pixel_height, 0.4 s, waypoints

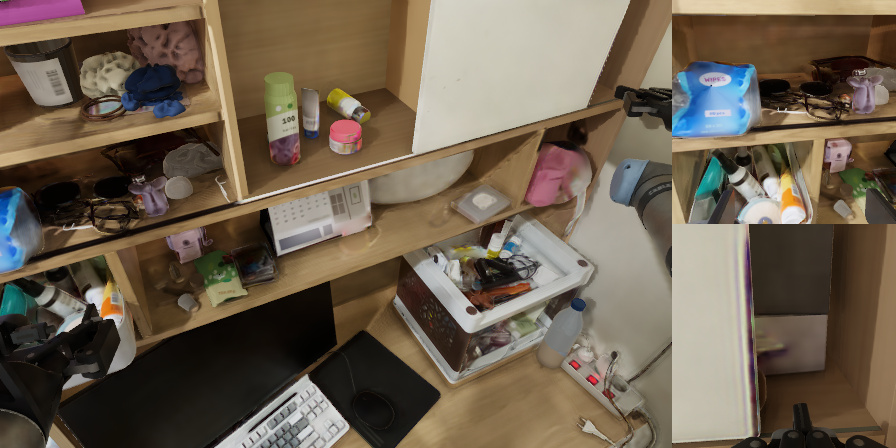R 536 389 809, -35 17 92, 94 1 35, 0. L -308 406 302, -27 31 91, 96 1 29, 87. Camera 1109, 0 66 75, 100 0 0

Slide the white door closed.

R596090719500495500500 L050320703500500500501
